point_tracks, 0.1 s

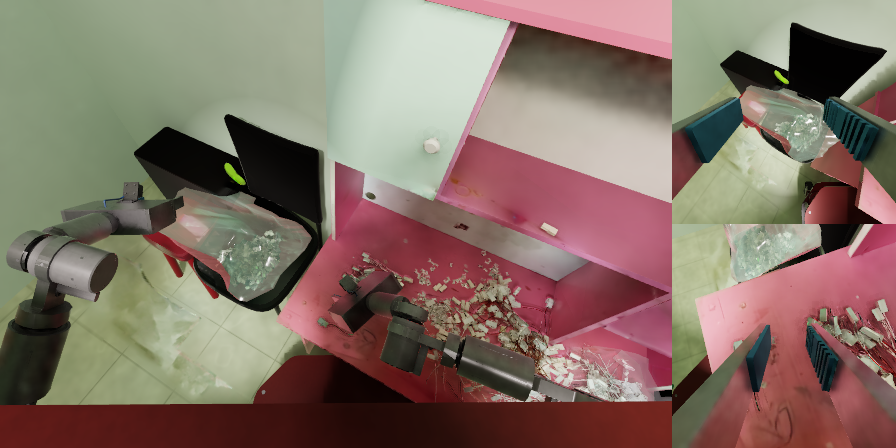R 17 175 801, -36 11 93, 76 -55 36, 32. L -378 -46 685, -1 -27 96, 100 -2 0, 74. Base. Camera 846, 0 -54 -84
0: (364.1, 299.4, 0.690)
1: (335.0, 300.5, 0.792)
2: (350.4, 287.6, 0.811)
10: (123.9, 216.2, 0.569)
11: (181.3, 202.1, 0.685)
12: (137.3, 202.9, 0.685)
base: (0.000, 0.000, 0.000)

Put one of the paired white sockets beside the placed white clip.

0: (381.9, 291.7, 0.666)
1: (349.4, 294.1, 0.768)
2: (365.0, 280.7, 0.787)
10: (123.9, 216.3, 0.569)
11: (181.3, 202.2, 0.685)
12: (137.3, 202.9, 0.685)
